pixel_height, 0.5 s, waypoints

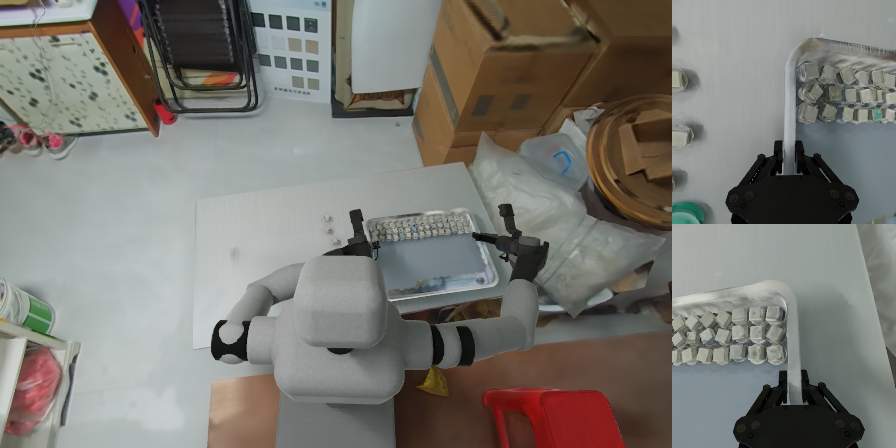R 549 1232 670, -26 74 61, 96 23 14, 14. L 133 1230 613, 21 87 45, 94 -30 14, 14. Camera 1312, 0 86 50, 100 0 0

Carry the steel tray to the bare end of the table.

R433233102501500500486 L323245104501501500486
